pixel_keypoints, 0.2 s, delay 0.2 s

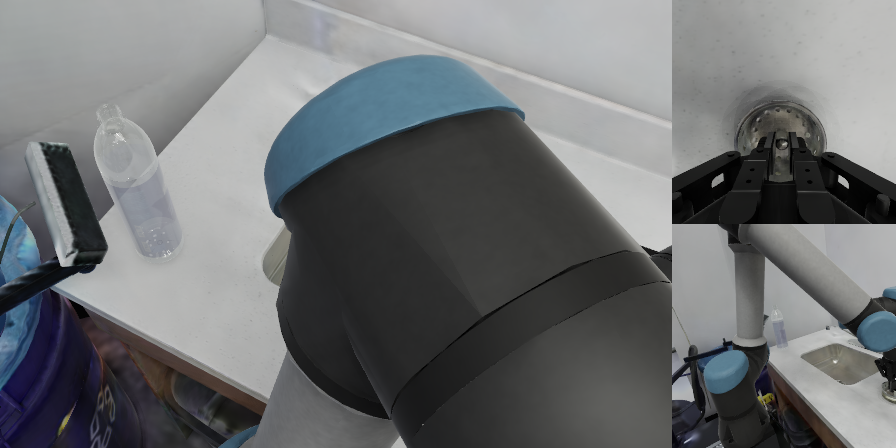R 358 186 823, -1 57 82, 91 35 -22, 12. Camera 818, 1 -57 -82

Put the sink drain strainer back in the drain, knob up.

R823639474773699476790708479
